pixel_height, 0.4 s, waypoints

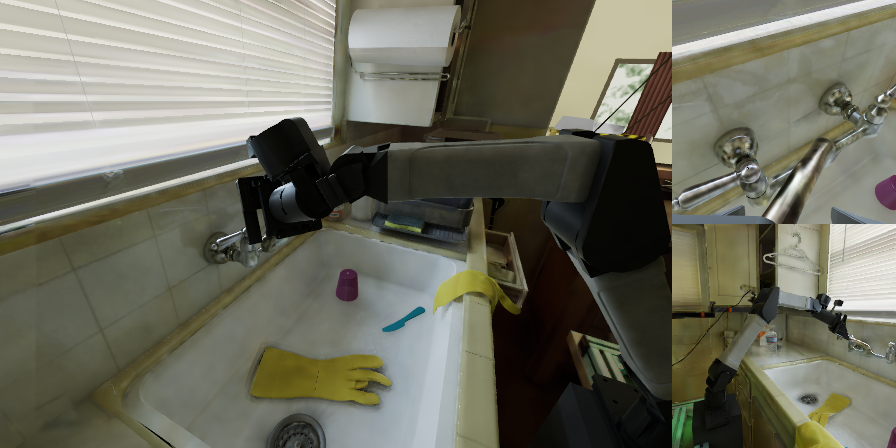R -102 236 440, -49 43 76, 84 1 54, 74. Camera 600, 2 43 90, 100 -5 0

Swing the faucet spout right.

R303236347499473496500
